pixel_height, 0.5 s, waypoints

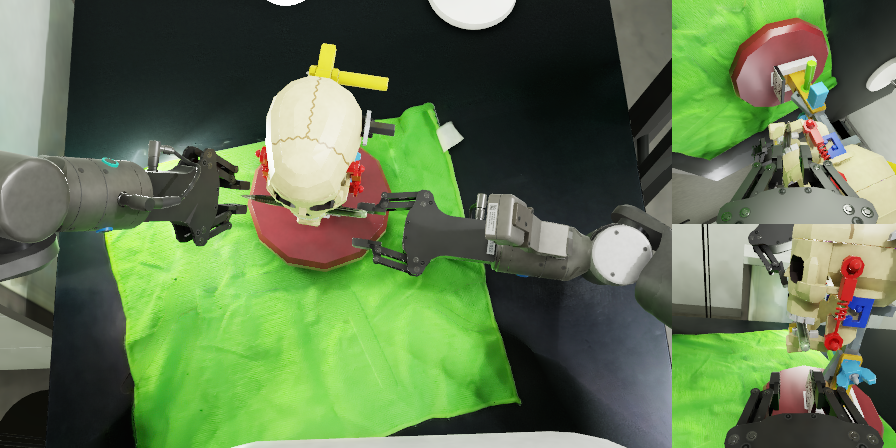R 32 789 251, -99 3 15, 14 -18 97, 30. L -97 720 259, 54 79 28, 13 -40 91, 16. Camera 891, 0 95 31, 100 0 0

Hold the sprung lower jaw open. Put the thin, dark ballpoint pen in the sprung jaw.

R366226101500500500501 L231198175500500500499
